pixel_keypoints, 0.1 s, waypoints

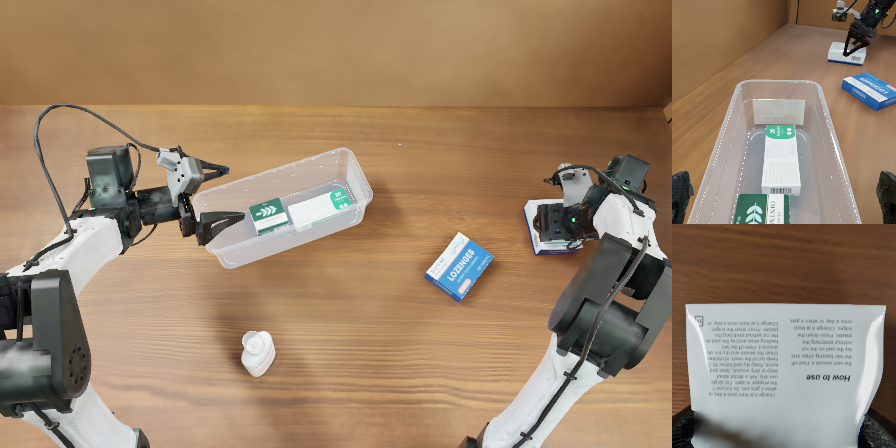R 422 2 988, -5 7 100, 100 -4 5, 67. L -176 -50 849, 91 -20 37, 36 82 -45, 92. Camera 903, 1 -47 -88

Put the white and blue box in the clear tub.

R755471455700482461742479461 L320475499404498499385415501
